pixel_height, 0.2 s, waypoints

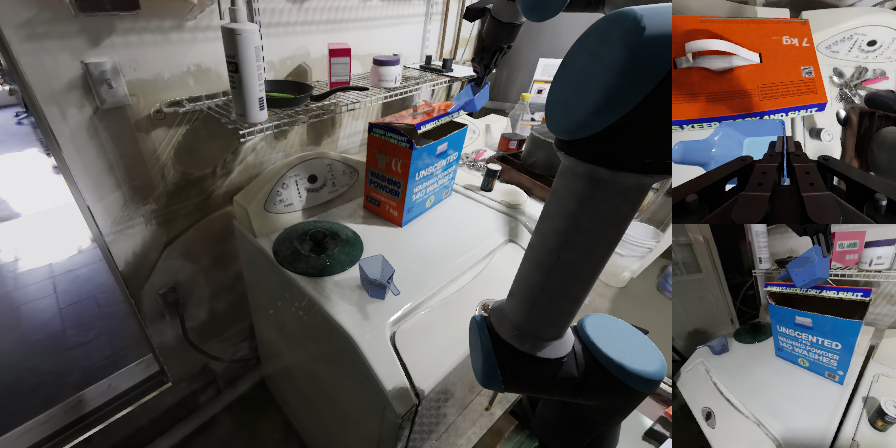R 369 177 909, 0 92 38, 78 -24 57, 2. Camera 564, 0 57 82, 100 -1 0

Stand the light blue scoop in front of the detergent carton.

R487110321497502515498
